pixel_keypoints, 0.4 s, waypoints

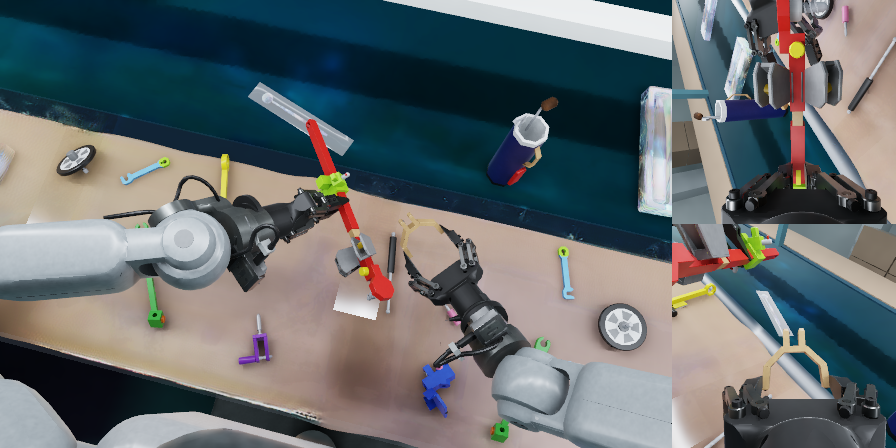R 147 30 967, -36 -60 72, 79 -61 -11, 74. L 10 -32 904, 68 -21 70, -52 53 66, 14. Camera 1060, 0 -29 -96

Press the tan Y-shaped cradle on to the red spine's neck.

R618613518560550500595501476 L450492500502474495510464505
